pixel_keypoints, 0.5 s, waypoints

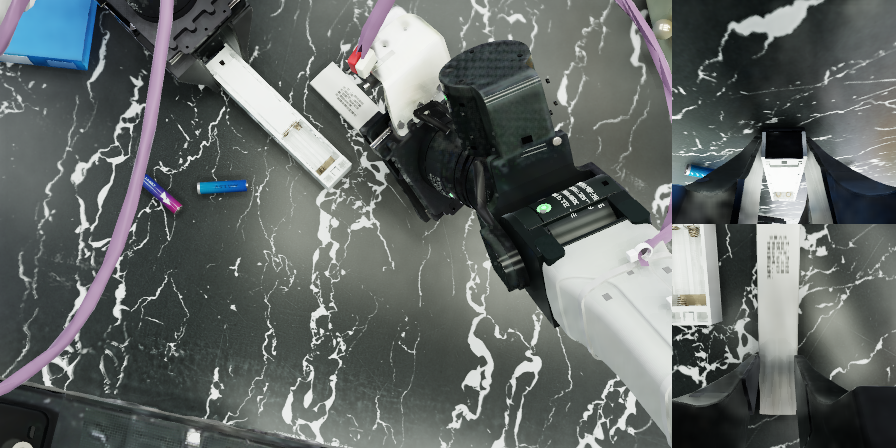R 62 -60 762, -47 -33 82, 72 -69 13, 27. L -102 -142 778, 9 21 97, 70 -71 8, 28. Camera 767, 0 -13 -99

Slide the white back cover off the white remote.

R648436510552374504568348498 L349177525394245522359295520
